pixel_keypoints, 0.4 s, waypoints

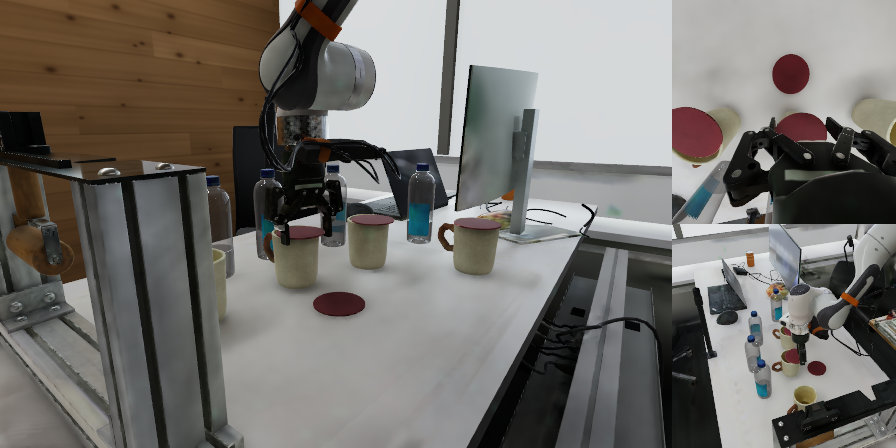R -52 31 702, 4 98 19, -80 15 -59, 88. Camera 303, 0 -97 -25

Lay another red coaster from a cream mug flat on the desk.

R468426502497517506445534501
